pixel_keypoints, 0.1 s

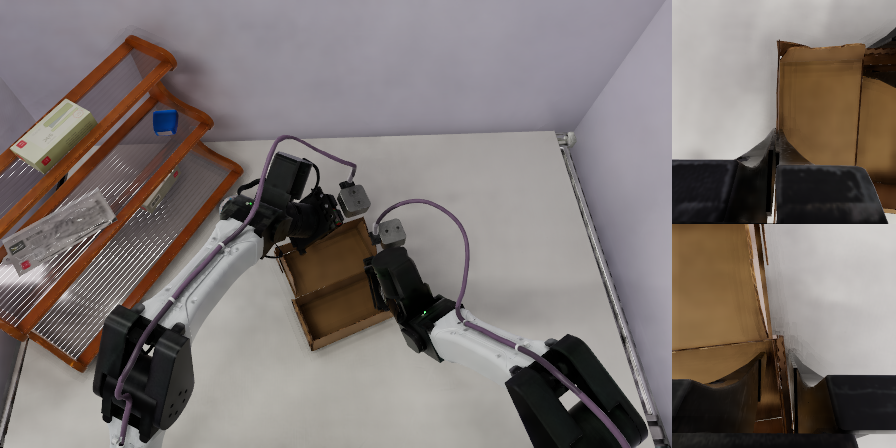R 91 109 955, -20 -33 92, 96 -28 10, 27. L -25 17 925, 56 6 82, 39 86 -33, 2. Camera 918, 1 -46 -89

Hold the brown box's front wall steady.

R567629500535590500560578500 L444506472489512476485502473
